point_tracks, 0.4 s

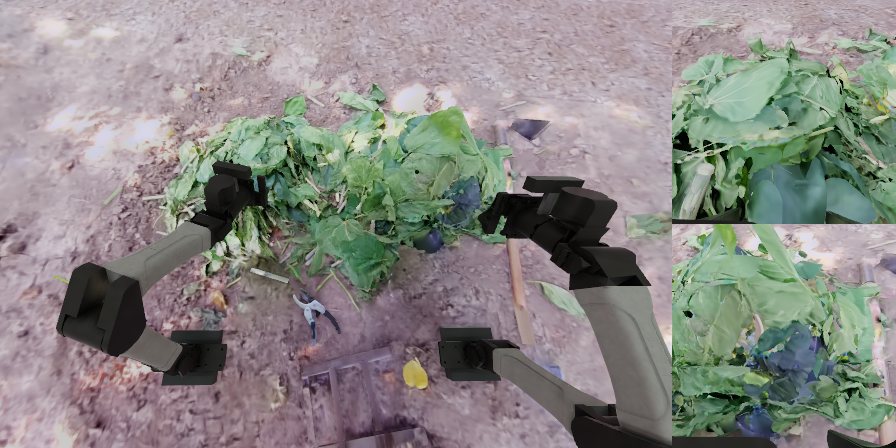R 407 -12 614, -1 -47 88, 100 1 2, 74. L -260 -115 785, 17 -66 73, 98 19 -6, 74. Camera 838, 2 -32 -95
0: (529.8, 245.1, 0.508)
1: (477.6, 218.9, 0.613)
2: (514.0, 219.4, 0.615)
10: (238.8, 211.4, 0.697)
11: (270.0, 191.3, 0.783)
12: (242.3, 185.9, 0.788)

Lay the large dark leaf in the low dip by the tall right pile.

0: (529.8, 245.1, 0.508)
1: (477.6, 219.0, 0.613)
2: (514.0, 219.4, 0.615)
10: (240.5, 205.8, 0.705)
11: (270.7, 186.6, 0.792)
12: (243.1, 181.4, 0.795)
